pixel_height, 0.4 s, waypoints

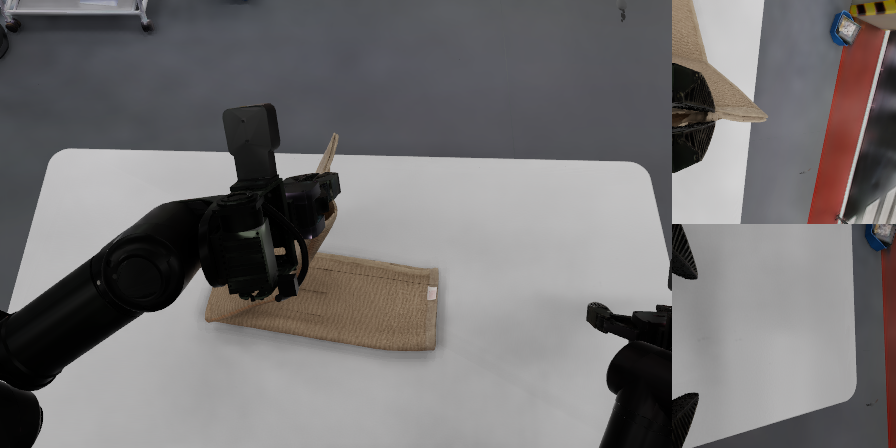R 471 999 361, 2 78 63, 100 1 -5, 95. L -20 727 436, 26 67 70, 95 -29 -8, 9. Camera 1080, 0 89 45, 100 0 0

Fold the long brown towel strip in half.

L375220256498502493491
